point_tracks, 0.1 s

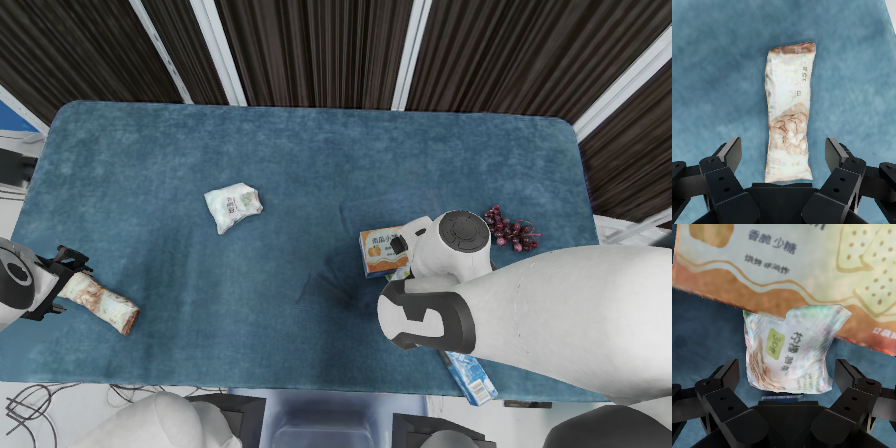R 178 133 836, 0 38 93, 89 -42 17, 85. L -530 133 778, 3 36 93, -47 83 -30, 74. Camera 868, -1 -37 -93
0: (430.3, 270.5, 0.725)
1: (397.0, 296.0, 0.828)
2: (438.3, 274.6, 0.845)
10: (27.8, 276.1, 0.666)
11: (57.8, 310.5, 0.764)
12: (89.3, 269.6, 0.792)

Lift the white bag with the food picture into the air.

0: (428.0, 272.4, 0.738)
1: (395.9, 296.8, 0.841)
2: (436.6, 275.6, 0.857)
10: (11.6, 273.9, 0.629)
11: (43.6, 311.6, 0.725)
12: (77.8, 268.5, 0.756)
